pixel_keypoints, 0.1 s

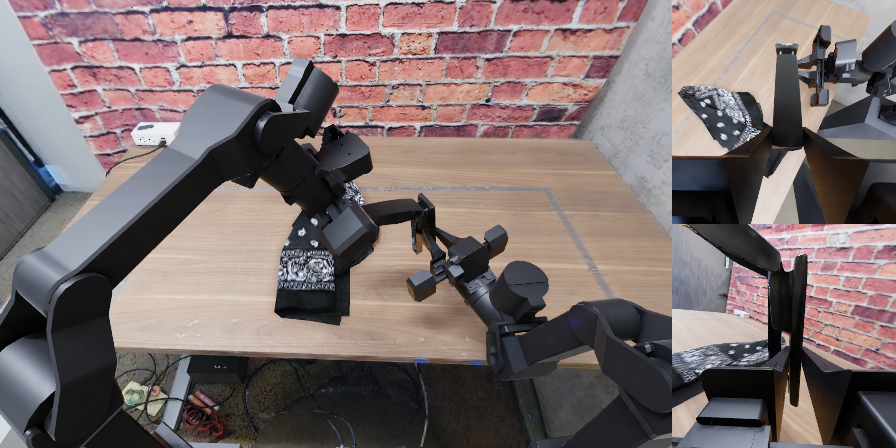R 175 19 638, -45 -68 57, 87 -49 9, 10. L 19 -9 517, 50 37 78, 45 66 -60, 29. Camera 633, -1 -69 -72

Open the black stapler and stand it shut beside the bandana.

R638593499587521495597514499 L468445500519501518513488484
